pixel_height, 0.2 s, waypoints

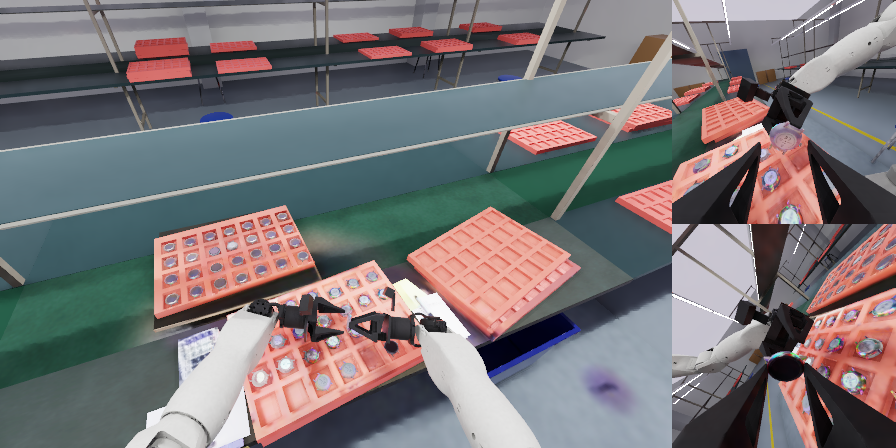R 55 730 408, -100 -4 8, 1 82 58, 42. L 20 728 414, 100 5 -7, -8 15 -99, 56. Base. Camera 948, 1 68 74, 100 -1 0

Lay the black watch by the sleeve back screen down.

R353324218500500500489 L345322220500500500502 B500500500
